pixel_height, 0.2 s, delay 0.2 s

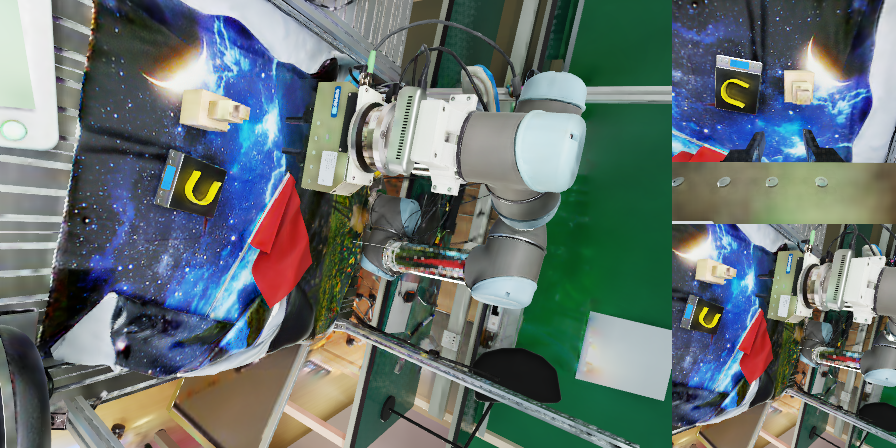R 418 413 -49, 0 100 0, 28 0 96, 36. Camera 650, 75 58 -31, 61 -79 0

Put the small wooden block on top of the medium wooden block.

done
